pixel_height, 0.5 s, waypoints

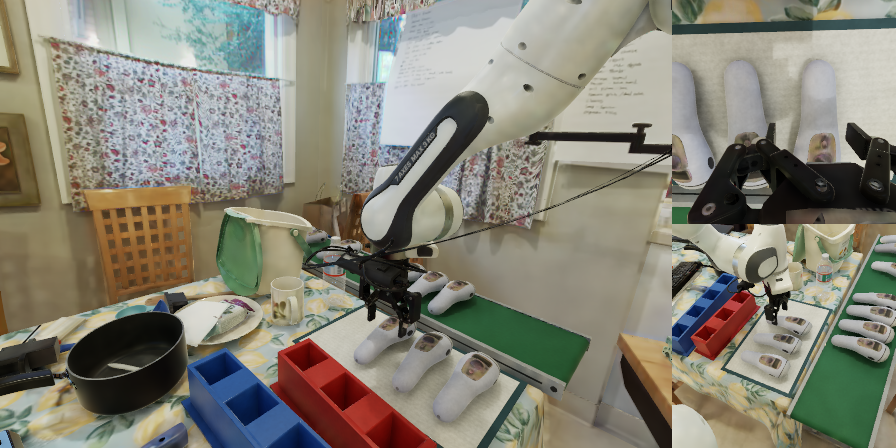R 123 397 617, 2 100 -2, -69 2 72, 75. Camera 471, 1 27 96, 100 -4 0

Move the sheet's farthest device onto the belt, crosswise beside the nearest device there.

R379343025502500501500
